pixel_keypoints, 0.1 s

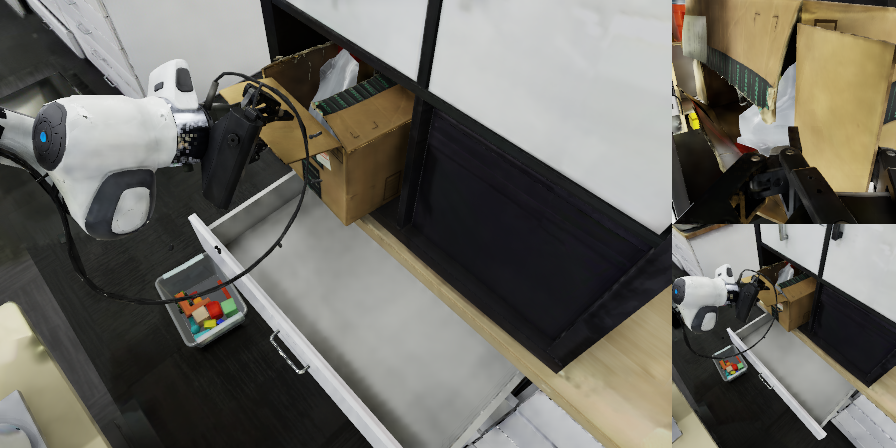R -90 -155 741, 62 -19 76, -43 74 52, 43. Camera 815, -3 -57 -82

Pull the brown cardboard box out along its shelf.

R385345470449335489443354461
